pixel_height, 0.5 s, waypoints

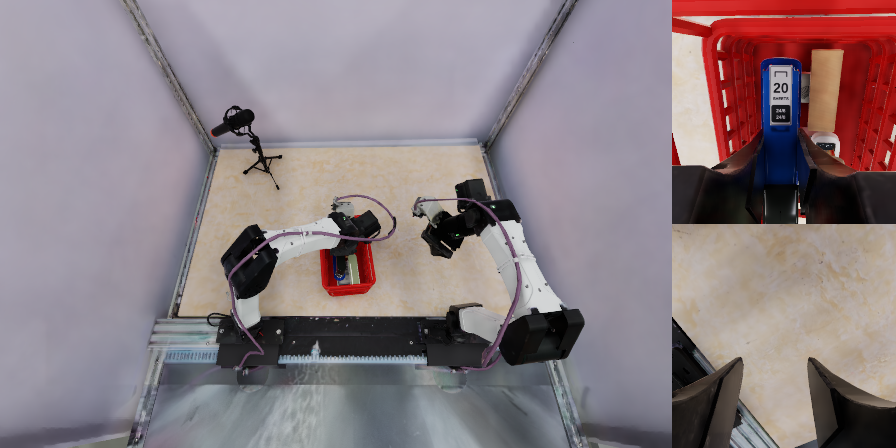R 264 791 371, -40 88 23, 50 0 86, 55. L -19 895 407, -15 87 48, 99 13 8, 23. Camera 973, -3 87 49, 100 3 0

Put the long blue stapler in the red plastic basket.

R437244182500500500501 L339250058501500494477
